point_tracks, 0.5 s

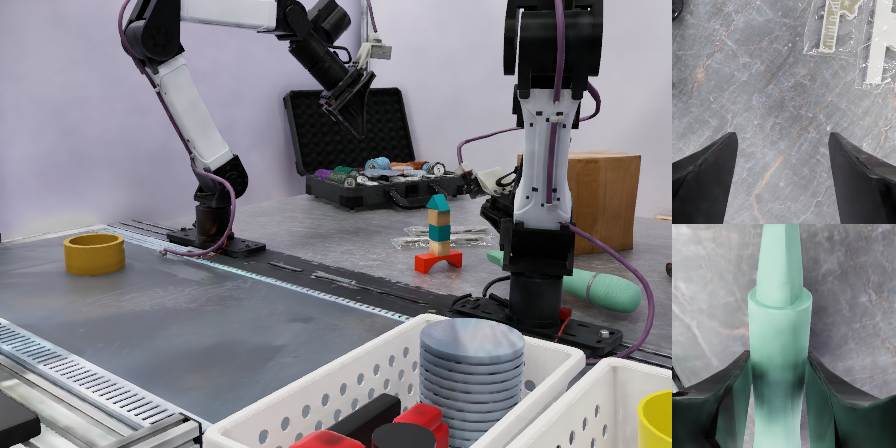R 282 64 1060, -14 88 46, 76 -20 62, 33. L 40 -180 1399, 68 66 31, 23 21 -95, 60. Camera 339, 0 -97 -23
0: (556.9, 193.9, 1.004)
1: (522.4, 273.5, 1.043)
2: (544.2, 264.7, 1.076)
10: (313.5, 82.8, 1.362)
11: (363.0, 130.6, 1.360)
12: (352.1, 127.0, 1.437)

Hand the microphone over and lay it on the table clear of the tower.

0: (555.8, 204.0, 1.002)
1: (529.2, 283.3, 1.043)
2: (537.6, 280.6, 1.055)
10: (312.0, 77.8, 1.360)
11: (361.8, 125.4, 1.360)
12: (350.9, 121.7, 1.436)
